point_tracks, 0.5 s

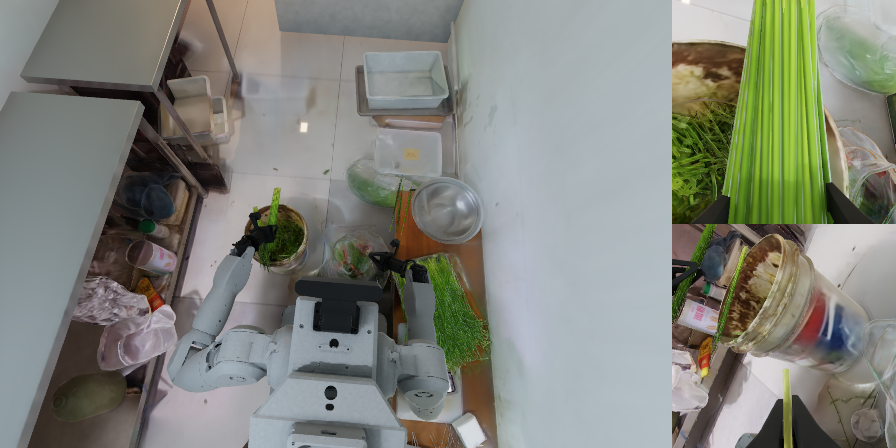R 153 135 1363, -82 -30 49, 53 -9 84, 4. L -282 17 1397, 33 -39 86, 92 -8 -39, 43. Camera 1490, 1 -34 -94
0: (396.9, 265.8, 1.304)
1: (370.2, 256.0, 1.353)
2: (372.7, 255.0, 1.373)
10: (257.2, 239.4, 1.293)
11: (278.0, 227.2, 1.385)
12: (266.1, 228.3, 1.409)

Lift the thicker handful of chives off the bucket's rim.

0: (381.0, 255.4, 1.327)
1: (354.7, 247.5, 1.373)
2: (356.7, 247.1, 1.391)
10: (247.6, 236.5, 1.286)
11: (270.3, 225.4, 1.373)
12: (261.1, 225.9, 1.397)
